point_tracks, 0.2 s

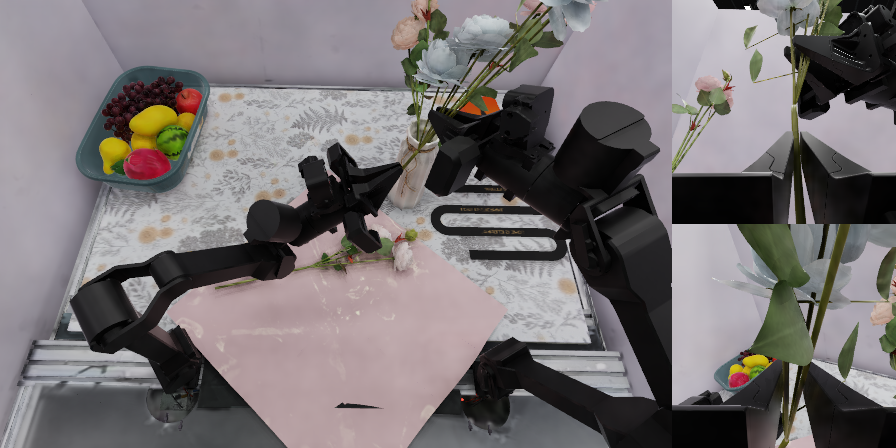R 131 -135 501, -66 -61 44, 74 -42 52, 9. L 84 -77 573, 81 -47 -34, 17 76 -63, 3. Camera 845, 1 -46 -89
0: (521.2, 169.2, 0.448)
1: (432.3, 120.1, 0.493)
2: (446.2, 113.8, 0.509)
10: (327.4, 210.5, 0.614)
11: (396.5, 176.1, 0.566)
12: (392.3, 165.4, 0.580)

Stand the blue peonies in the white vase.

0: (521.0, 169.7, 0.449)
1: (434.4, 119.8, 0.497)
2: (444.0, 115.5, 0.507)
10: (326.2, 211.3, 0.614)
11: (399.0, 186.6, 0.553)
12: (387.7, 157.5, 0.592)
